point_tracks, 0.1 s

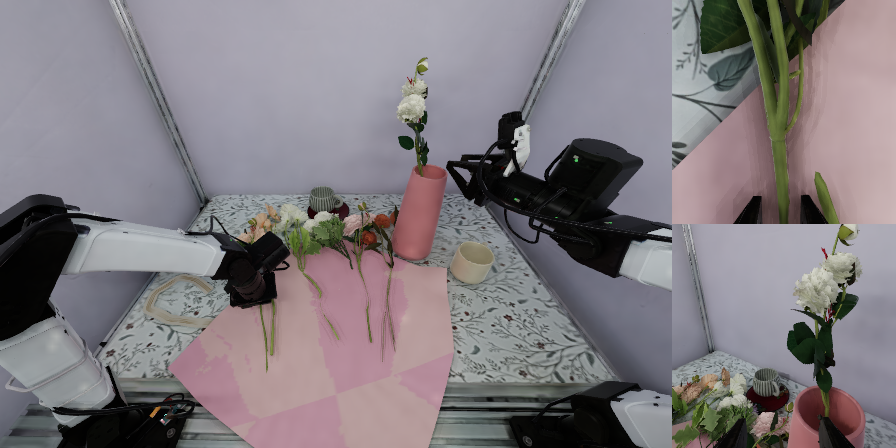R 246 -119 489, -56 -55 62, 83 -36 42, 44. L -198 194 646, -8 52 85, 97 -15 18, 21. Camera 579, -1 -77 -64
0: (521.9, 192.8, 0.415)
1: (449.6, 168.6, 0.476)
2: (469.5, 160.1, 0.503)
10: (250.3, 284.0, 0.544)
11: (268.3, 296.6, 0.650)
12: (252.0, 299.9, 0.642)

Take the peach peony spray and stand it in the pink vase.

0: (522.0, 192.8, 0.415)
1: (449.5, 168.6, 0.475)
2: (469.7, 160.1, 0.503)
10: (250.2, 284.2, 0.544)
11: (267.5, 296.9, 0.649)
12: (252.7, 299.8, 0.642)
